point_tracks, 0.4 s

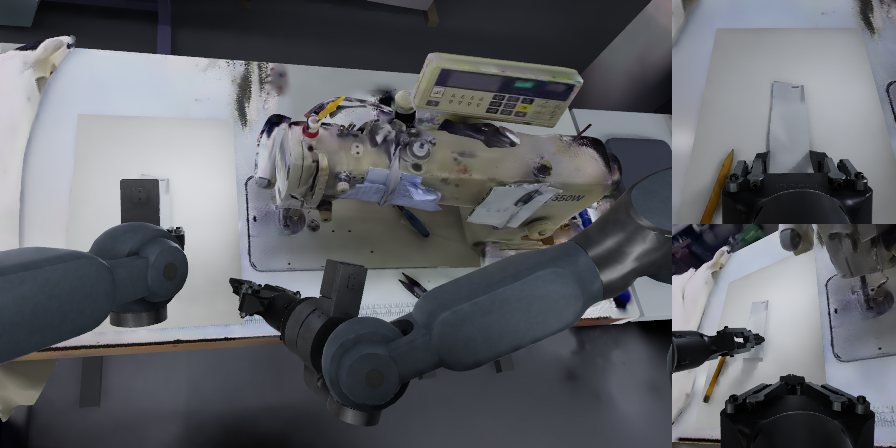R -150 84 789, -63 -21 75, 73 17 66, 0. L -285 16 849, -26 -9 96, 96 -2 26, 48. Camera 840, 24 -42 -88
0: (278.3, 308.3, 0.699)
1: (227.1, 280.9, 0.783)
2: (238.9, 282.2, 0.796)
10: (148.4, 244.4, 0.734)
11: (176.2, 233.9, 0.858)
12: (130.5, 234.9, 0.840)

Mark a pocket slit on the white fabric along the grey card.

0: (275.0, 307.1, 0.699)
1: (225.0, 279.1, 0.783)
2: (236.9, 280.6, 0.797)
10: (148.4, 244.6, 0.735)
11: (173.8, 234.2, 0.859)
12: (132.8, 235.0, 0.842)
